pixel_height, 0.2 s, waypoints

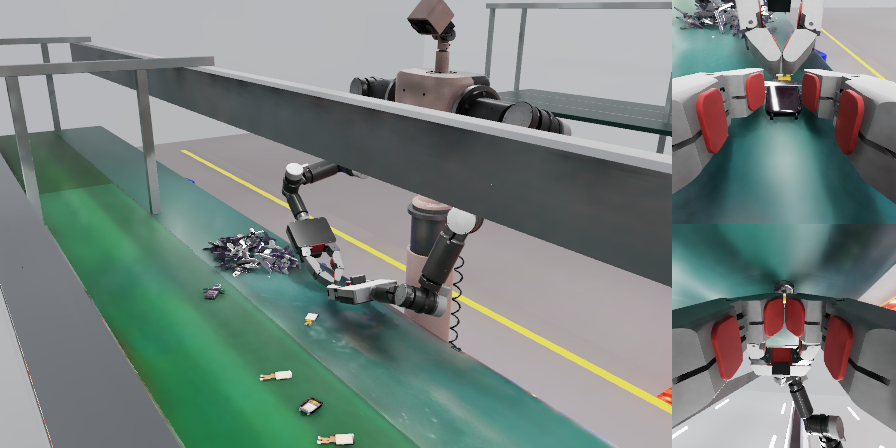R -7 832 1716, 38 52 -76, 90 -1 44, 10. L 13 831 1680, -38 37 85, 92 2 40, 37. Base. Camera 855, 0 34 94, 100 0 0

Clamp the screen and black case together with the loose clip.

R334285021501499501499 L340289024500500500499 B500500500
